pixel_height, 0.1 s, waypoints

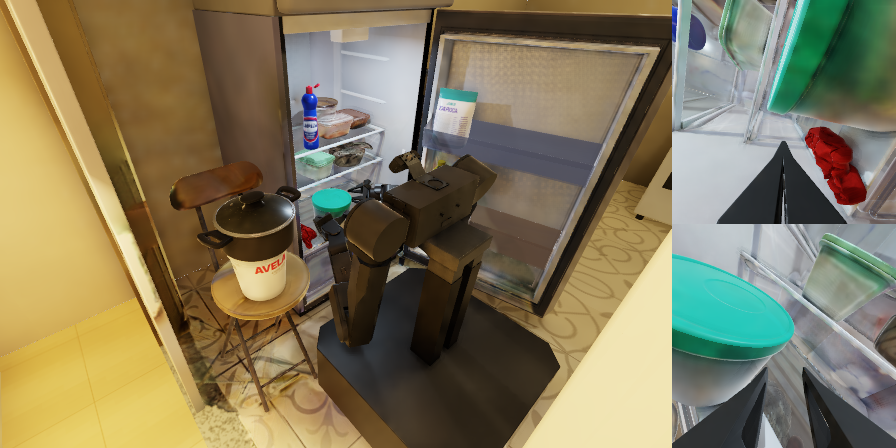R 61 732 1293, -97 14 19, 9 -52 85, 39. L -71 729 1109, -47 8 88, 33 94 9, 0. Camera 1224, 0 56 83, 100 0 0

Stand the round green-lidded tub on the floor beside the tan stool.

R350195491500500500501 L317215500501502501500
